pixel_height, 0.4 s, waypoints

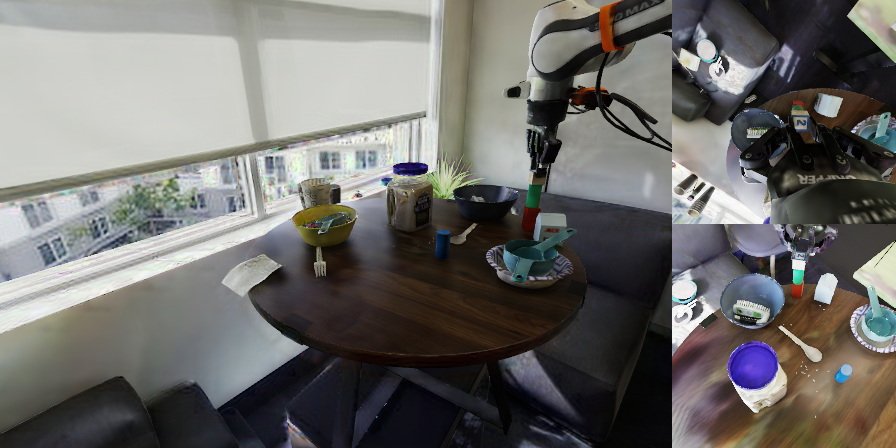R 478 218 809, 9 99 9, -13 10 -99, 31. Camera 374, -3 37 93, 100 7 0

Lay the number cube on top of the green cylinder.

R539170155499501499540
